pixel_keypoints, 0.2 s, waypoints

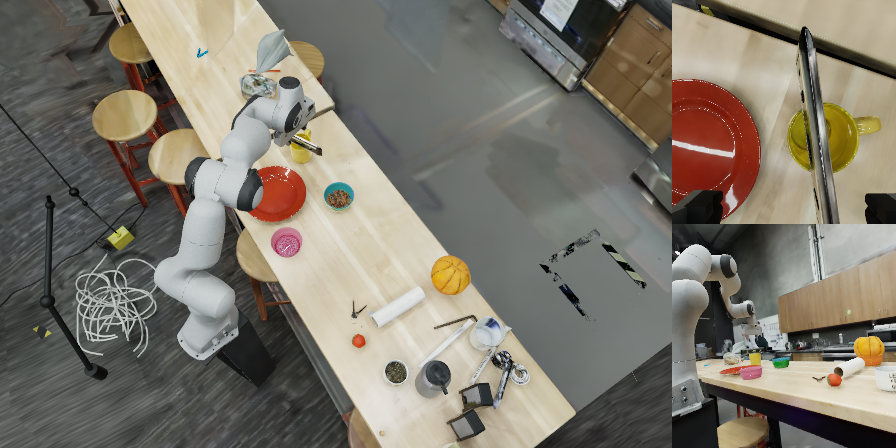R -152 -338 1830, 0 44 90, 62 -70 35, 78. Camera 1684, 0 -45 -89

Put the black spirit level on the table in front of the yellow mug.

R459334508454377506470352507
